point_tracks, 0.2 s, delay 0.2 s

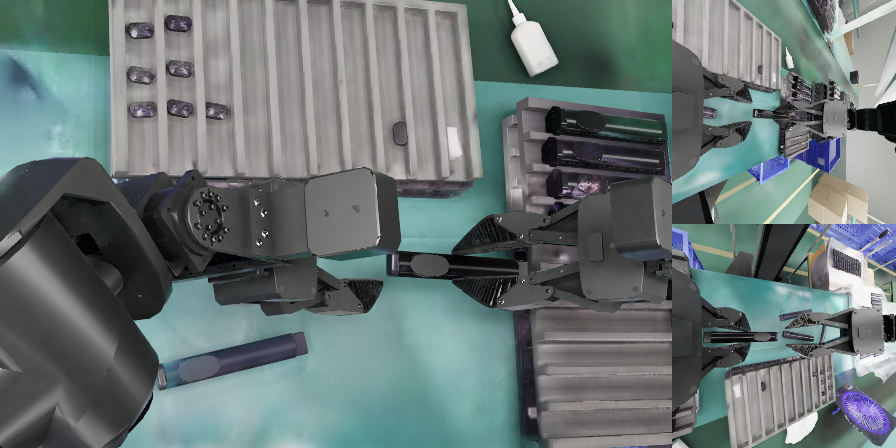R 112 37 741, -78 12 62, 1 -98 20, 20. L 28 28 699, 56 10 82, 6 98 -16, 34. Camera 748, 35 -17 -92
0: (599.8, 252.9, 0.667)
1: (465.9, 289.5, 0.737)
2: (464.9, 243.3, 0.745)
10: (279.7, 247.1, 0.601)
11: (372.7, 291.1, 0.695)
12: (368.1, 226.0, 0.704)

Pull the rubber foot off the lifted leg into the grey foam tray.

0: (608.5, 242.4, 0.666)
1: (475.2, 272.9, 0.739)
2: (473.1, 250.0, 0.742)
10: (279.7, 247.5, 0.601)
11: (372.8, 292.0, 0.695)
12: (368.1, 225.5, 0.704)
